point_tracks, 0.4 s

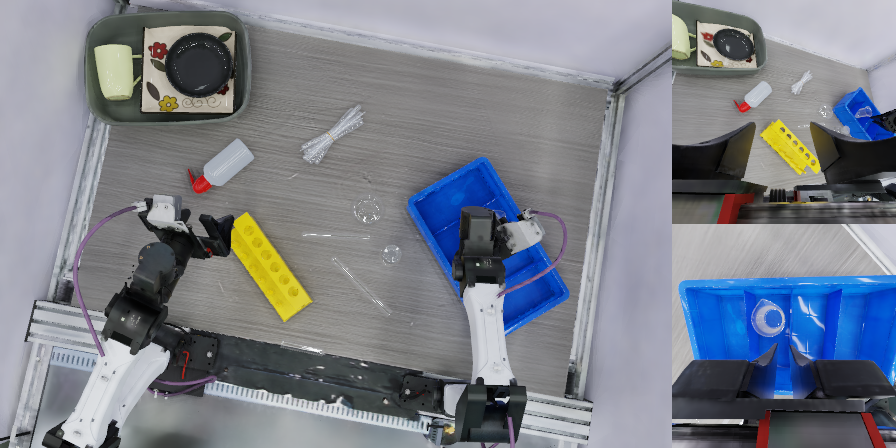R 315 38 1428, 51 -24 83, 50 87 -6, 17. L -241 -15 1265, 29 -79 54, 93 11 -34, 86. Camera 1526, 1 -12 -99
0: (466.5, 258.3, 1.329)
1: (482.4, 234.5, 1.429)
2: (491.5, 250.0, 1.427)
10: (178.9, 269.5, 1.201)
11: (231.1, 218.8, 1.247)
12: (181.1, 212.6, 1.283)

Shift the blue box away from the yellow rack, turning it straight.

0: (467.1, 261.8, 1.331)
1: (484.4, 240.1, 1.432)
2: (493.2, 255.1, 1.428)
10: (178.9, 269.5, 1.201)
11: (231.1, 218.7, 1.247)
12: (181.1, 212.5, 1.283)
